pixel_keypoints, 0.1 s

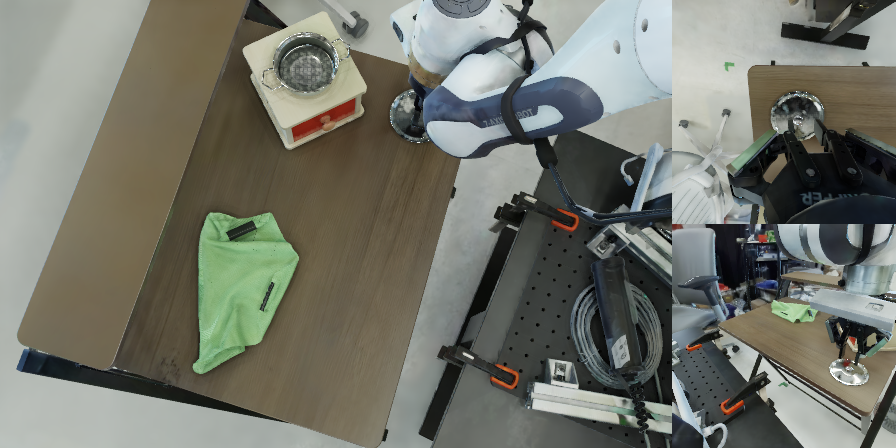R 144 -190 1116, 0 22 98, -26 94 -21, 36. Camera 1102, 0 -21 -98

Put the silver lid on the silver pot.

R592285519587310516580351517
